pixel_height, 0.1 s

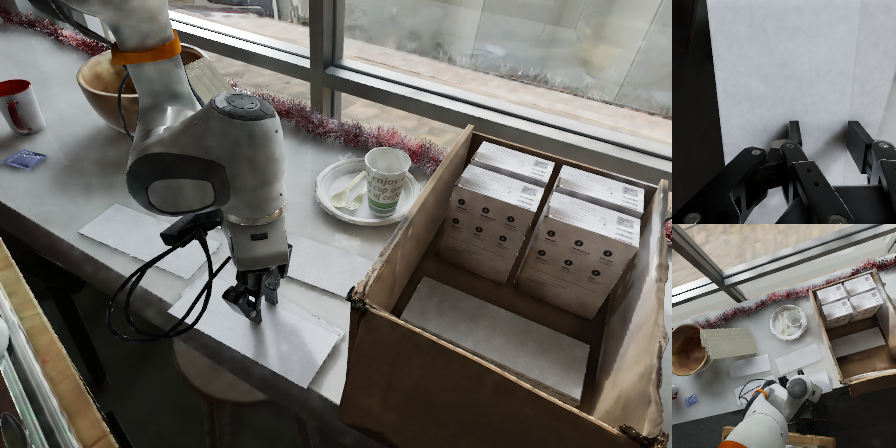R -101 582 439, -2 100 -4, 49 5 87, 39. Camera 603, 2 68 74, 100 -2 0

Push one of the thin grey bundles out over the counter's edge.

R257311022500500501501
